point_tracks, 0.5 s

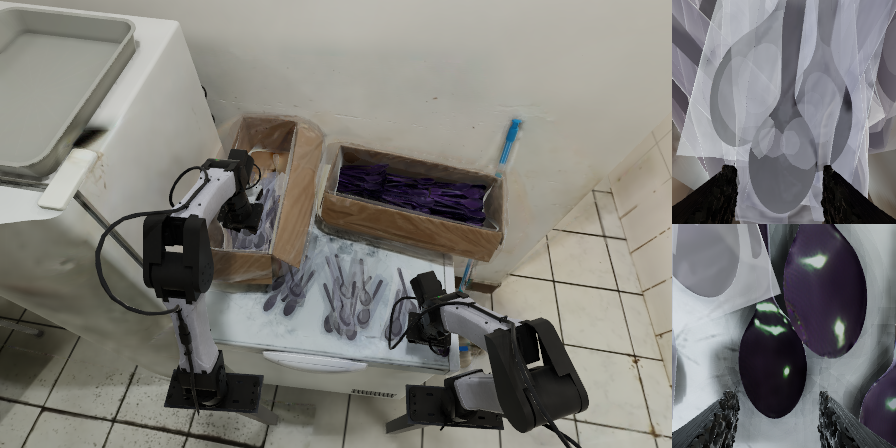R 220 291 952, -1 49 87, 98 17 -9, 42. L -238 14 996, -1 50 87, 99 14 -6, 43. Camera 984, 1 -52 -86
0: (432.8, 325.4, 0.847)
1: (409.7, 335.0, 0.954)
2: (434.0, 339.7, 0.949)
10: (237.6, 205.1, 0.891)
11: (258.7, 231.0, 0.994)
12: (235.9, 227.7, 0.998)

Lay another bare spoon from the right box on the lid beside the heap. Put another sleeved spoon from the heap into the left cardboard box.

0: (449.3, 308.6, 0.796)
1: (414.3, 318.7, 0.906)
2: (457.3, 326.5, 0.897)
10: (230.7, 196.1, 0.839)
11: (261.8, 225.7, 0.939)
12: (222.1, 220.3, 0.946)
